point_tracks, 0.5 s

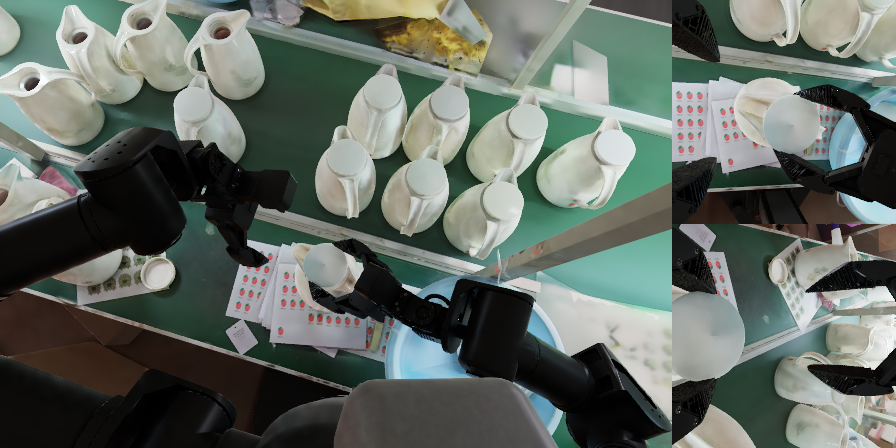R -28 75 802, -69 -30 65, 52 -84 17, 77. L -108 25 765, 36 42 83, -25 90 -35, 92. Camera 1035, 0 -25 -97
0: (368.0, 288.4, 0.724)
1: (308.0, 284.8, 0.794)
2: (334.7, 241.9, 0.810)
10: (240.8, 207.6, 0.665)
11: (267.8, 266.2, 0.745)
12: (285.9, 210.1, 0.784)

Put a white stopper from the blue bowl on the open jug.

0: (366.6, 289.6, 0.745)
1: (311.0, 282.0, 0.817)
2: (331.8, 248.5, 0.830)
10: (240.8, 207.8, 0.665)
11: (267.8, 266.4, 0.745)
12: (285.9, 210.2, 0.784)
